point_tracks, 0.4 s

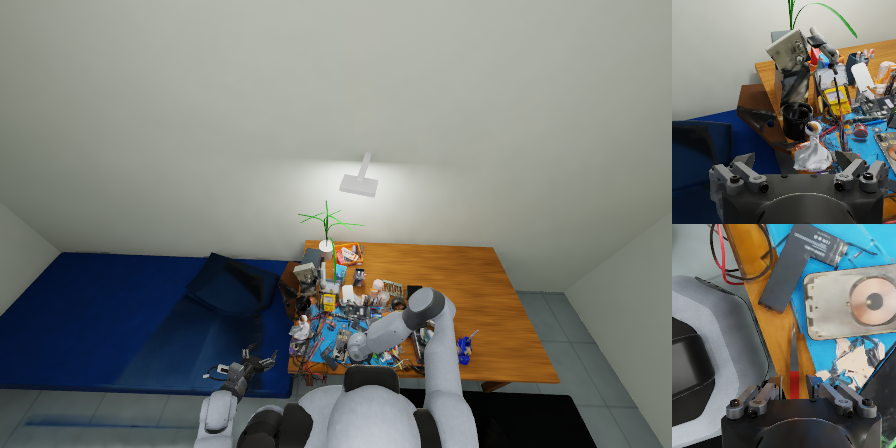R 83 685 1218, -3 69 72, 35 -67 66, 27. L -280 494 1040, 23 -18 96, 95 25 -18, 90. Camera 1364, 3 -69 -72
0: (355.6, 361.2, 1.132)
1: (351.9, 374.3, 1.203)
2: (355.0, 363.9, 1.234)
10: (250.3, 367.8, 0.925)
11: (279.0, 351.3, 1.030)
12: (254.4, 342.1, 1.050)

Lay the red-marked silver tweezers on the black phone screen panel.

0: (355.7, 361.7, 1.135)
1: (352.0, 374.7, 1.206)
2: (355.0, 364.3, 1.237)
